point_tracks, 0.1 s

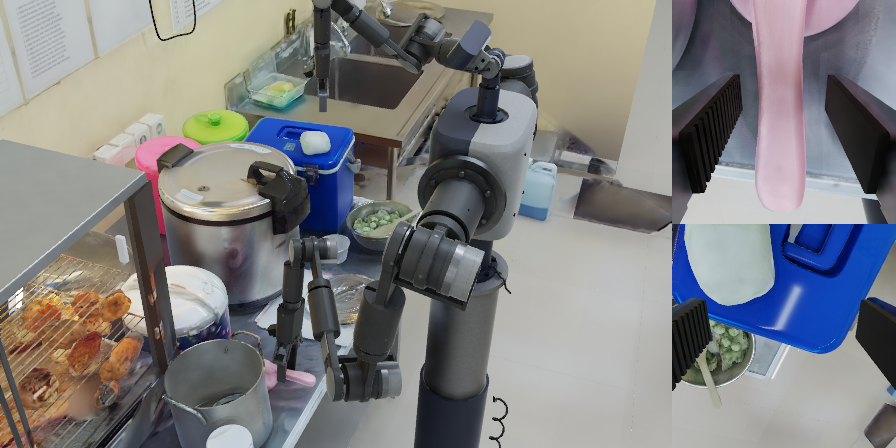R -41 -357 2289, -1 73 68, -6 -68 73, 72. L -121 360 1891, -9 90 43, 37 -37 85, 46. Camera 1426, 0 -83 -56
0: (322.3, 68.0, 2.207)
1: (323.0, 112.3, 2.255)
2: (321.6, 94.4, 2.323)
10: (289.4, 330.3, 1.839)
11: (292.0, 364.4, 1.919)
12: (280.5, 378.9, 1.863)

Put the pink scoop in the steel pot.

0: (322.3, 68.0, 2.207)
1: (323.0, 112.5, 2.255)
2: (321.5, 94.3, 2.323)
10: (289.3, 333.8, 1.842)
11: (288.0, 372.5, 1.903)
12: (284.2, 377.2, 1.885)
